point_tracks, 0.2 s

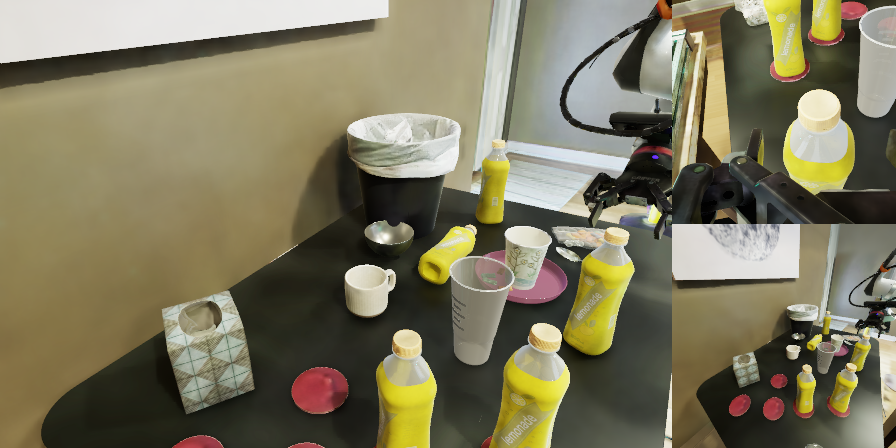R 456 10 683, -58 76 -29, -63 -20 75, 88. Camera 564, -5 -89 -46
0: (649.4, 175.2, 0.718)
1: (662.5, 237.7, 0.643)
2: (585.7, 223.5, 0.724)

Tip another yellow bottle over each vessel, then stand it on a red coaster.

0: (662.4, 192.4, 0.735)
1: (665.9, 256.2, 0.668)
2: (594.1, 235.2, 0.750)
